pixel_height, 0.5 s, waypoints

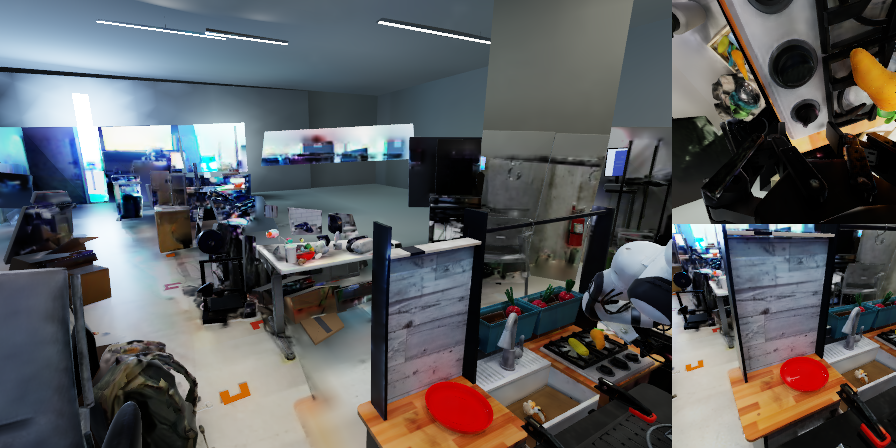R 1020 666 970, 37 90 22, -13 -18 98, 53. Camera 841, 0 23 97, 100 0 0

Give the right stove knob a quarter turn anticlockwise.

R634348172501499500499
